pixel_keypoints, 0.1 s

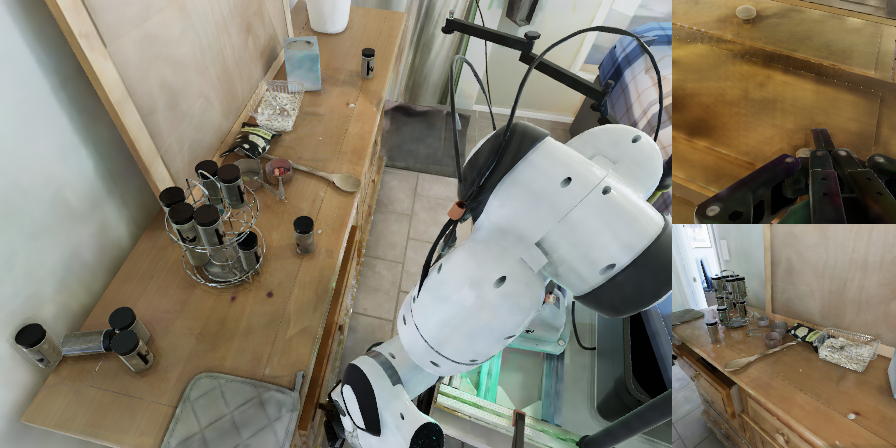R -23 389 900, -44 20 87, -18 94 -31, 0. Camera 1074, 0 -64 -77

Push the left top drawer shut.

R503791521474763512473777513
